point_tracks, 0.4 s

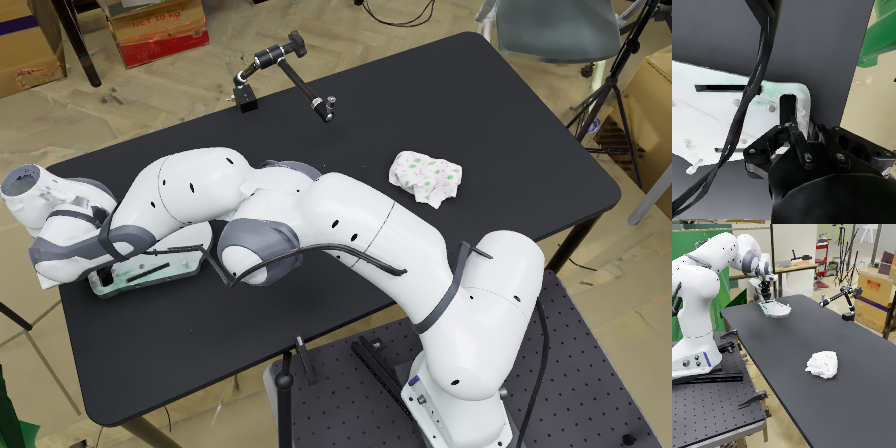R -534 107 1210, -1 53 85, -90 36 -24, 22. Camera 1100, 0 -53 -85
0: (70.6, 245.7, 1.108)
1: (102.0, 269.2, 1.215)
2: (82.9, 276.5, 1.205)

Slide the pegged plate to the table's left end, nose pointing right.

0: (70.3, 245.9, 1.106)
1: (105.6, 267.8, 1.215)
2: (78.9, 278.0, 1.201)
